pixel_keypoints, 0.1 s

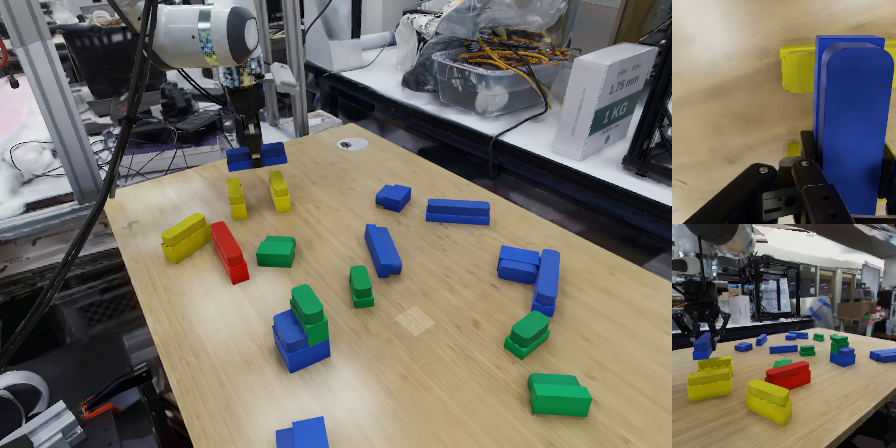R -172 -142 945, 5 81 58, 21 56 -80, 32. Camera 512, -5 -83 -56

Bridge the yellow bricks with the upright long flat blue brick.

R409325518417402501418407528
